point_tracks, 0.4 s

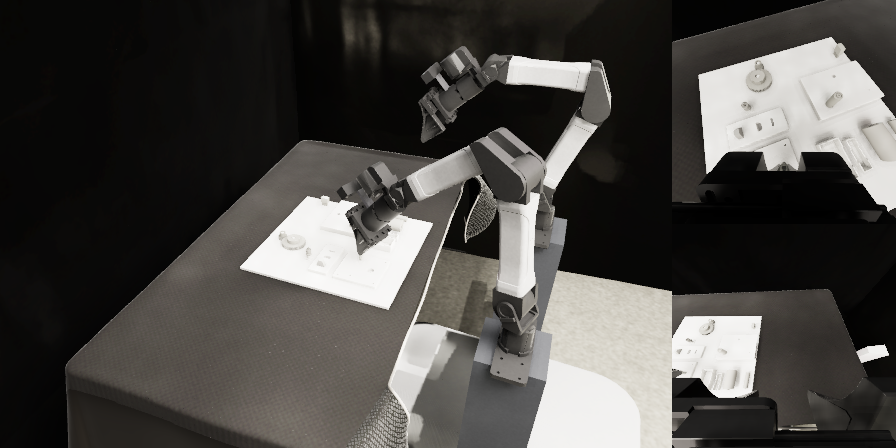R 256 -248 1517, -68 42 60, 40 -48 78, 74. L 65 66 1347, -47 41 78, 69 -38 61, 10. Camera 819, 0 -85 -53
0: (464.6, 110.0, 1.444)
1: (424.4, 140.2, 1.480)
2: (433.4, 128.1, 1.554)
10: (389.3, 231.0, 1.253)
11: (366.6, 248.4, 1.356)
12: (358.6, 253.3, 1.338)

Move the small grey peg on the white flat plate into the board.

0: (464.6, 110.1, 1.444)
1: (424.4, 140.3, 1.480)
2: (433.4, 128.2, 1.554)
10: (389.1, 234.1, 1.258)
11: (365.3, 252.1, 1.358)
12: (359.9, 255.5, 1.346)
